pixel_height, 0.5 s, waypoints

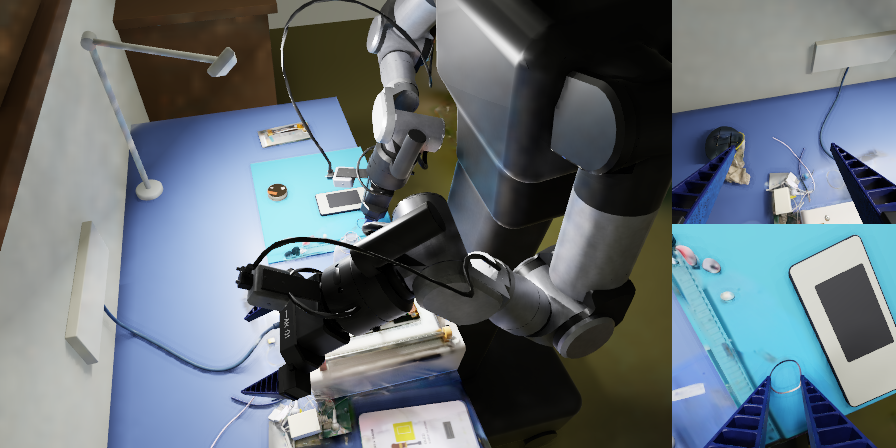R 70 828 740, -30 95 5, 19 1 98, 32. L -113 578 289, -81 58 -10, -9 3 99, 103. Camera 846, 0 75 66, 100 0 0

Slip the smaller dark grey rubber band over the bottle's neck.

R366220021500500500495
